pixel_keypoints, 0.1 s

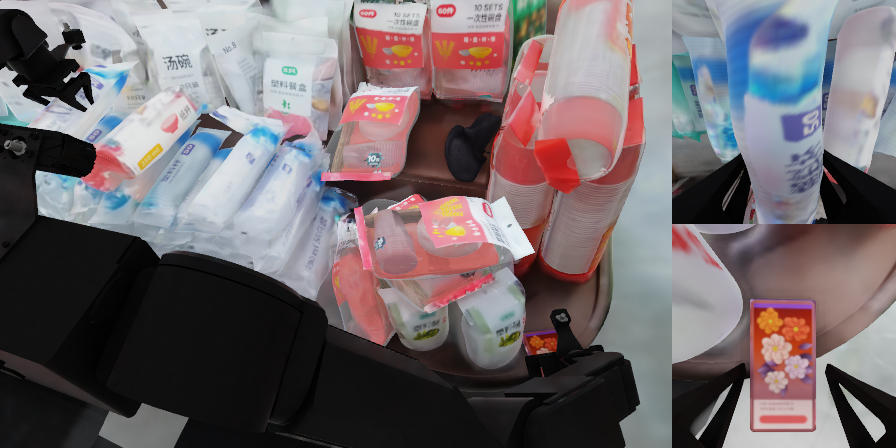R 422 274 904, 10 23 97, 98 -18 -6, 91. L -483 -214 882, 20 55 81, 93 15 -33, 62. Camera 966, -16 -62 -77

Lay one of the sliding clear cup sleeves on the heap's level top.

R741718506689719504744706505 L210277538266354537238349531
